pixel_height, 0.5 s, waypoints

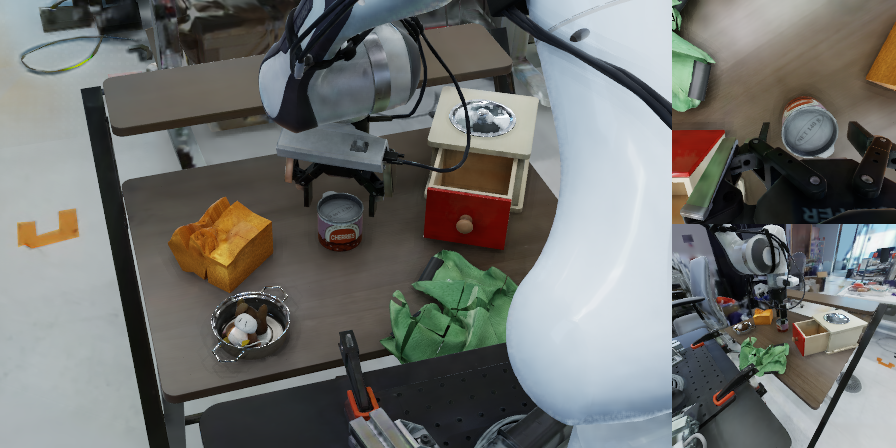R 5 838 1021, 0 100 -1, -97 0 23, 88. Camera 898, 0 65 76, 100 0 0

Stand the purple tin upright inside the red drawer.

R339210053502501500478
